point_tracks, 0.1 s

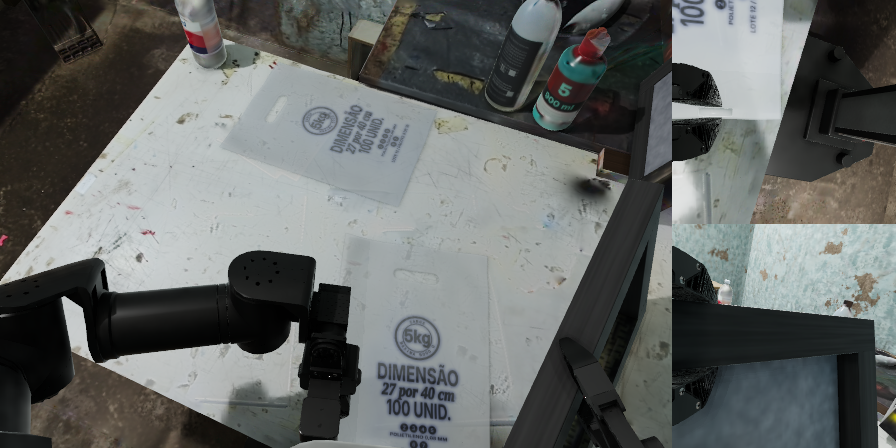R 274 157 581, -19 -69 70, 33 63 70, 56. L -13 307 786, -3 75 66, -99 -10 6, 9. Camera 867, 0 -46 -89
0: (626.9, 458.8, 0.497)
1: (566.0, 340.8, 0.554)
2: (566.1, 368.7, 0.608)
10: (329.8, 374.0, 0.706)
11: (319.0, 413.3, 0.786)
12: (336.8, 415.4, 0.785)

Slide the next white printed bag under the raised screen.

0: (626.8, 458.8, 0.497)
1: (565.7, 348.9, 0.568)
2: (565.8, 361.8, 0.593)
10: (360.2, 360.1, 0.716)
11: (344.3, 397.6, 0.799)
12: (356.0, 401.7, 0.796)
